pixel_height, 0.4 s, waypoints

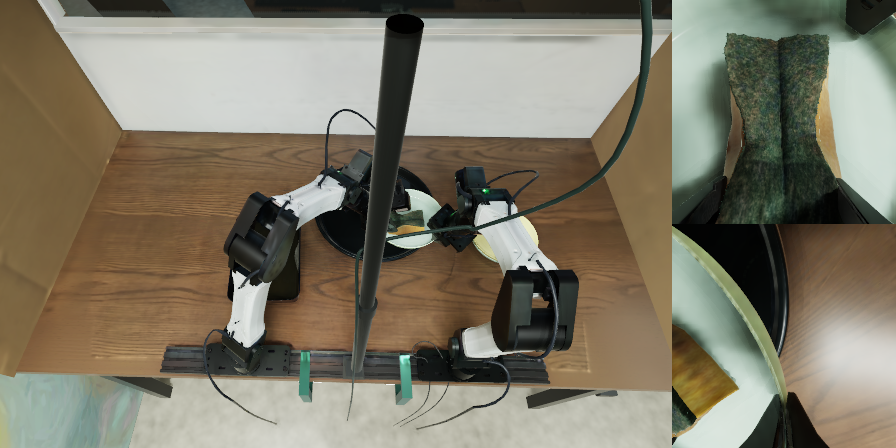R 248 827 474, -22 95 22, 66 31 -68, 3. L 144 831 526, 70 71 -2, -3 0 -100, 49. Camera 959, 0 85 53, 100 0 0

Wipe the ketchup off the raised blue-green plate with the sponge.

R436237133501501501497 L392214116498500503496
